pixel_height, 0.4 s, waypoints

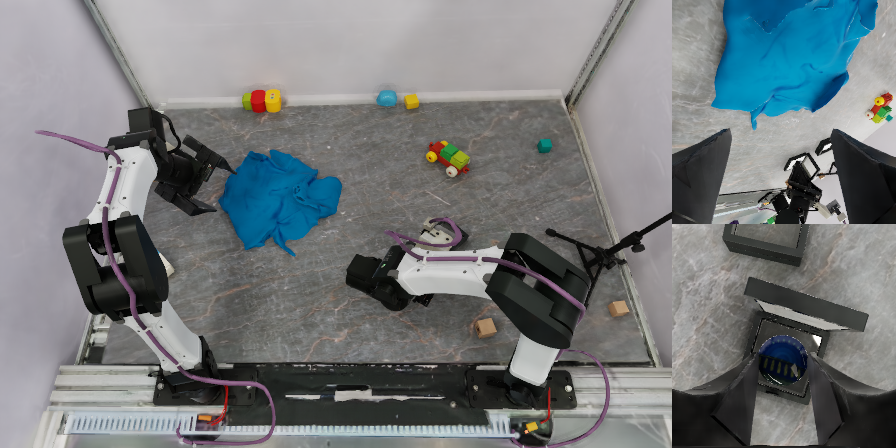R 147 914 388, 47 64 61, 80 -2 -60, 42. L -279 806 553, 30 88 38, 52 -48 70, 85. Camera 945, -3 87 50, 100 4 0

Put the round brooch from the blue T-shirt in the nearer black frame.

R422276037501500501458 L219188138500500500501
